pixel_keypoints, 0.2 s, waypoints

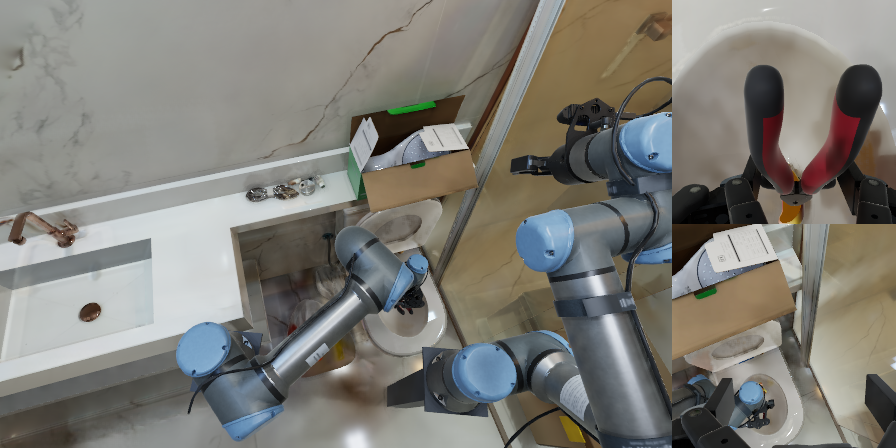R 424 -110 752, 4 -3 100, 100 9 -4, 87. L 280 344 1507, -5 67 74, -100 2 -8, 54. Camera 1046, 2 -48 -88

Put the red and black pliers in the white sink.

R734411500674420500722426500 L572596490563618491571617489
